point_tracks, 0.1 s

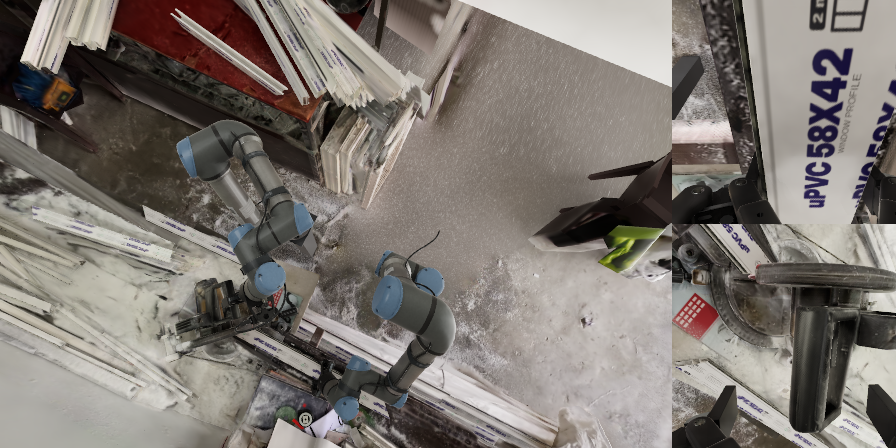R -302 242 1082, -46 36 81, -81 21 -55, 86. L -80 603 1378, -38 -1 92, -45 87 -18, 60. Camera 1518, 0 -20 -98
0: (252.3, 291.4, 0.984)
1: (258.3, 293.3, 1.111)
2: (226.8, 304.2, 1.053)
10: (327.1, 382.9, 1.267)
11: (312.1, 379.1, 1.370)
12: (321.1, 360.6, 1.385)

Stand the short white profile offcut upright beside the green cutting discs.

0: (261.5, 308.6, 0.941)
1: (275.7, 305.9, 1.069)
2: (244.8, 323.5, 1.028)
10: (339.3, 390.1, 1.231)
11: (324.9, 381.4, 1.337)
12: (329.5, 371.8, 1.345)
